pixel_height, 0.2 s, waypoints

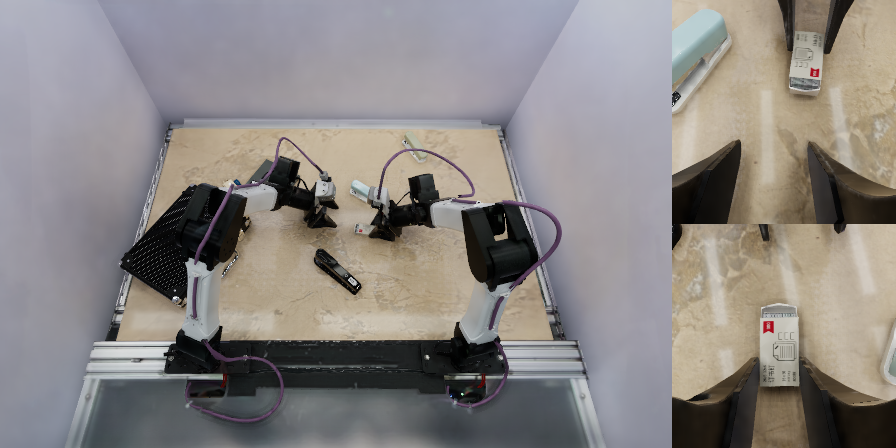R 108 931 484, -82 56 12, 17 3 99, 31. L -2 921 525, 91 40 -5, -6 1 -100, 56. Camera 957, 0 88 47, 100 0 0

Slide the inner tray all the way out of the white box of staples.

R372228025501502501496 L336220037496512498499
